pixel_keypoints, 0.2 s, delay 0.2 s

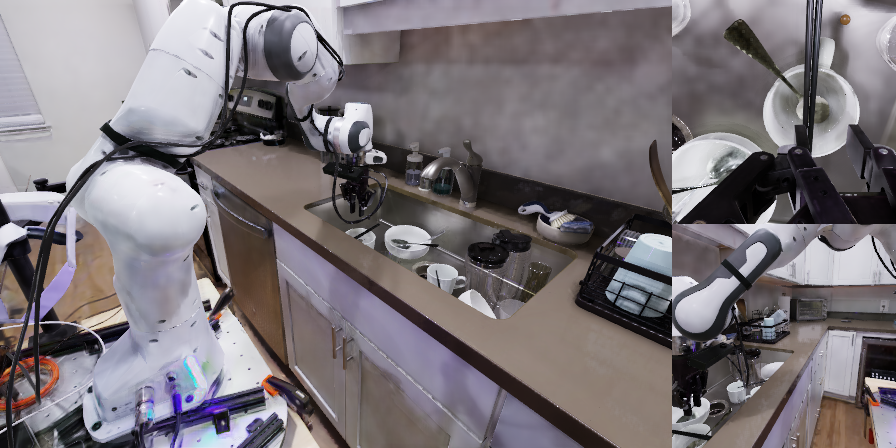R 71 -43 1094, 2 89 46, -75 -29 60, 34. Camera 458, -2 -89 -46

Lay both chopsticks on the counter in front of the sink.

R522444516529497512515489518
